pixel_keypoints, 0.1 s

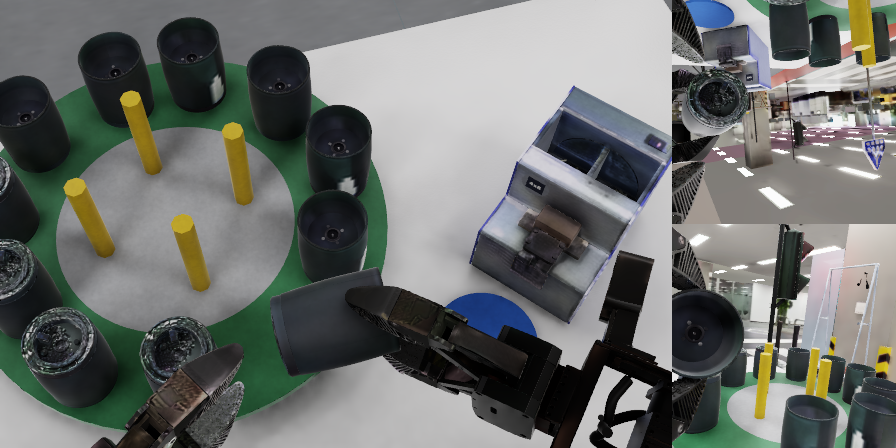R 12 71 683, -88 -35 34, 16 45 88, 69. L -62 104 654, 67 -63 38, 7 -46 -89, 87. Camera 838, 0 -50 -87

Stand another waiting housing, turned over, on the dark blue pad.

R686684490533592521554627491 L273858503409679506395729507
